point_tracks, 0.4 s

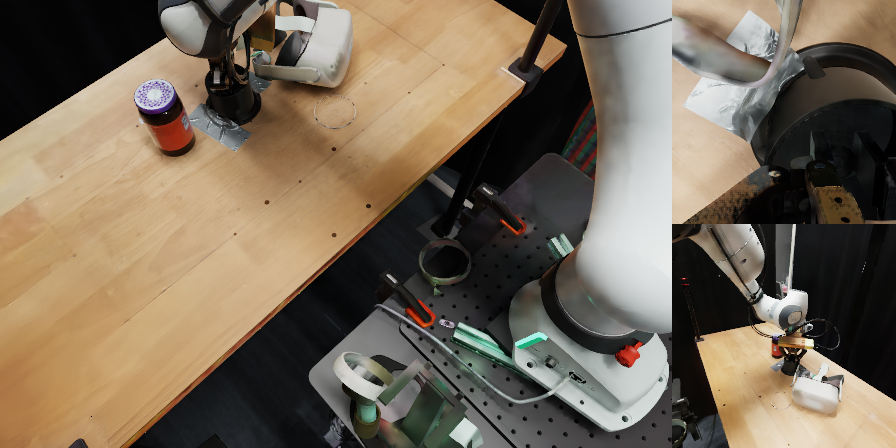R -196 -249 943, 1 45 89, 1 89 -45, 19. Camera 770, 0 -45 -89
0: (215.2, 38.7, 0.836)
1: (230.5, 80.8, 0.952)
2: (228.7, 97.4, 0.935)

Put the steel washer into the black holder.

0: (215.2, 38.8, 0.836)
1: (230.7, 78.3, 0.955)
2: (228.3, 100.2, 0.932)
